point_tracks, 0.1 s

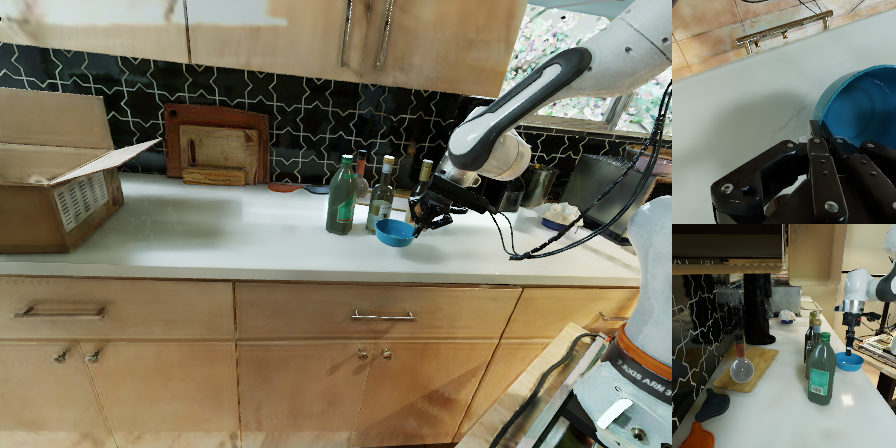R 221 24 838, -38 81 44, -91 -42 1, 3. Camera 445, 10 -89 -44
0: (439.6, 195.3, 0.785)
1: (420.3, 234.5, 0.838)
2: (412.7, 231.0, 0.838)

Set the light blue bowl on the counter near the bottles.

0: (431.8, 200.0, 0.795)
1: (413.7, 238.2, 0.850)
2: (406.9, 235.2, 0.850)
